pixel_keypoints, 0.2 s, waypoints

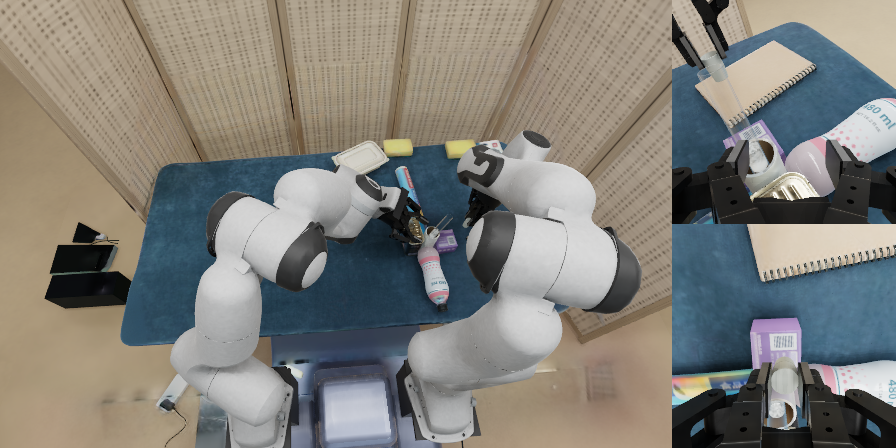R 409 -17 1140, -17 55 82, 9 84 -54, 18. L 255 19 1146, 80 47 37, -37 88 -31, 54. Camera 1159, -3 -51 -86

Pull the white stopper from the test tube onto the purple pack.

R646464529627494524628502533 L556490463575540481586508475
